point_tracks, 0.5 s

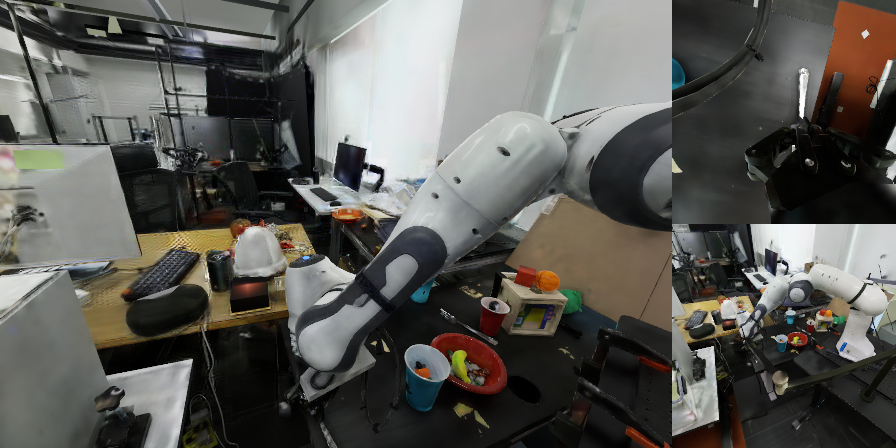R -37 399 563, 6 97 22, -84 16 -51, 7. Camera 602, 4 -93 -36
0: (314.3, 364.7, 0.537)
1: (324.0, 410.5, 0.570)
2: (312.9, 417.1, 0.556)

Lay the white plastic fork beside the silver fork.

0: (354.6, 299.3, 0.538)
1: (361.1, 349.3, 0.569)
2: (353.6, 353.3, 0.559)
